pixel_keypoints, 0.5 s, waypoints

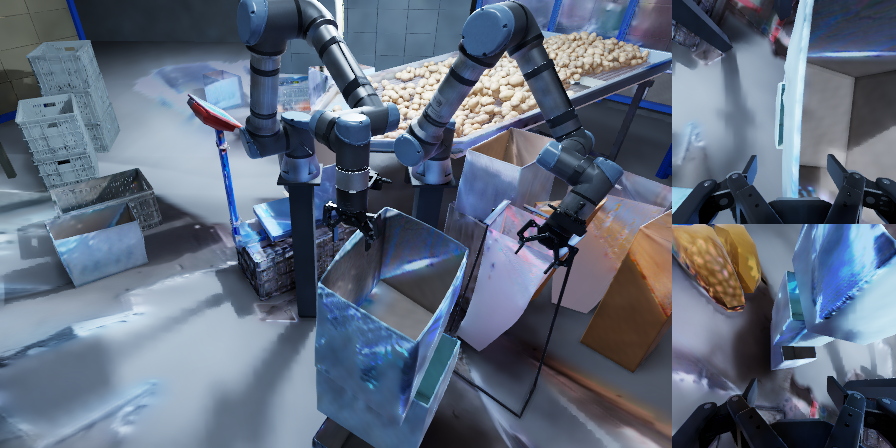R 535 110 1127, -52 81 27, -76 -58 28, 87. L 38 54 1024, 1 85 52, 88 24 -41, 87. Camera 1517, 0 -82 -57

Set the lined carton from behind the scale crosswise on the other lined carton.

R721507500710578499674540501 L511403480532479479491464483
